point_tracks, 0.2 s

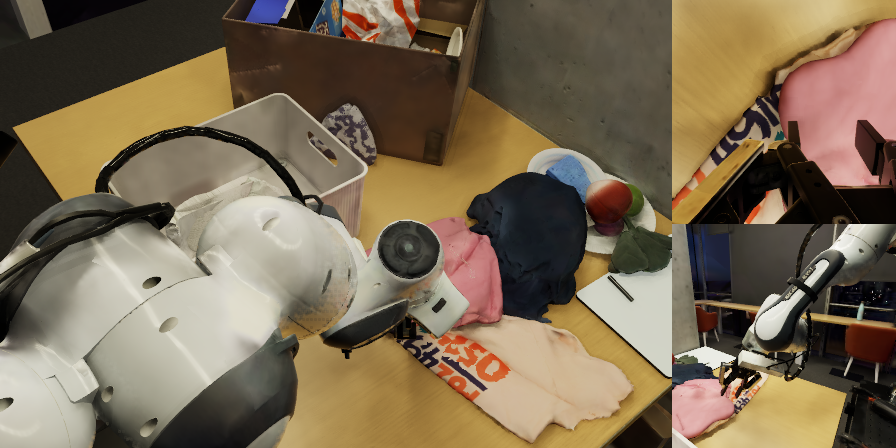R 107 121 1093, 8 27 96, 0 -96 27, 45. Camera 959, 0 -69 -72
0: (405.2, 286.9, 0.978)
1: (404.5, 322.0, 1.084)
2: (403.2, 280.7, 1.102)

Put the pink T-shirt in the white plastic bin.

0: (409.5, 301.2, 1.002)
1: (408.6, 333.9, 1.108)
2: (407.2, 293.4, 1.126)
